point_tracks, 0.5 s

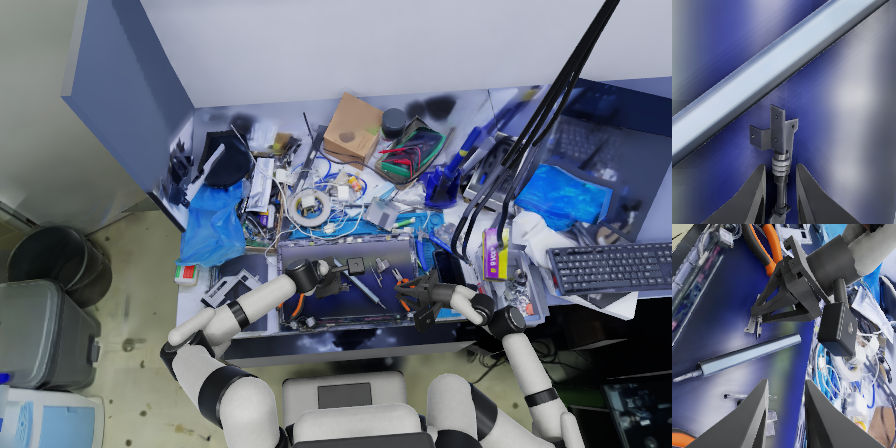R 154 163 1103, -86 -1 51, -24 -88 -42, 19. L 3 174 1250, 36 42 83, 16 85 -51, 16. Camera 1246, -1 -38 -92
0: (448.9, 296.3, 1.041)
1: (401.4, 298.2, 1.111)
2: (398.5, 285.0, 1.094)
10: (319.7, 272.8, 1.150)
11: (338.0, 293.6, 1.241)
12: (335.9, 281.5, 1.259)

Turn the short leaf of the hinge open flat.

0: (445.2, 295.5, 1.045)
1: (398.1, 297.5, 1.114)
2: (395.3, 283.9, 1.099)
10: (319.5, 271.5, 1.143)
11: (337.6, 289.9, 1.237)
12: (336.4, 283.1, 1.247)
